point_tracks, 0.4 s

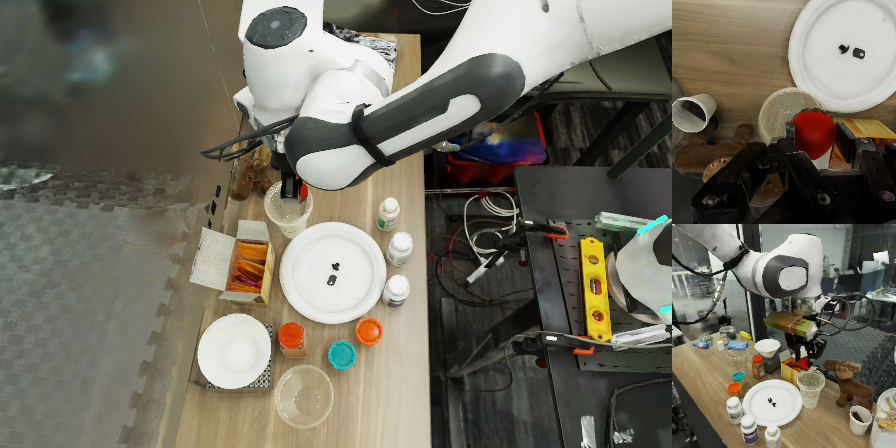R -72 -64 772, -1 44 90, -3 90 -44, 38. Camera 854, 0 -45 -89
0: (289.8, 148.5, 0.664)
1: (296.6, 174.8, 0.784)
2: (294.5, 202.5, 0.759)

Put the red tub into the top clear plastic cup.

0: (277.1, 147.1, 0.682)
1: (286.0, 181.9, 0.794)
2: (285.7, 191.4, 0.785)
